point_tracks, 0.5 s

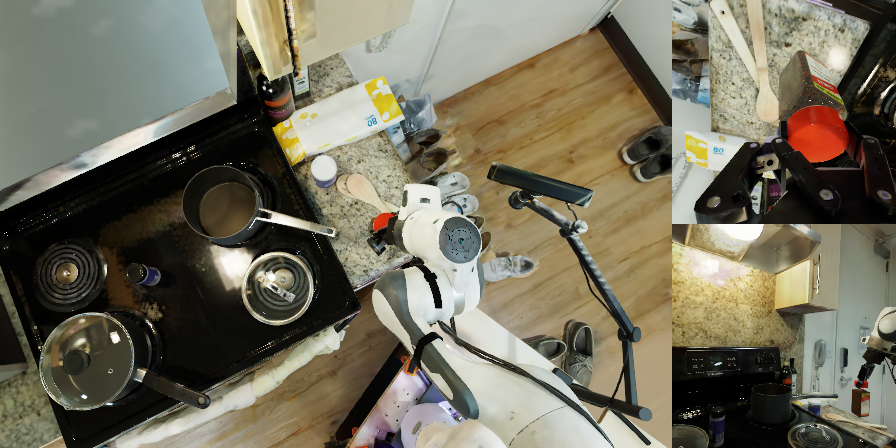R 108 3 1034, -23 -7 97, -75 65 -13, 57. Camera 1223, 0 -20 -98
0: (404.8, 229.5, 0.918)
1: (397.3, 214.0, 1.039)
2: (371.9, 236.7, 1.029)

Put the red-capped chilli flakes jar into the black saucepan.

0: (410.9, 227.5, 0.880)
1: (396.2, 218.0, 0.999)
2: (383.1, 229.2, 0.994)
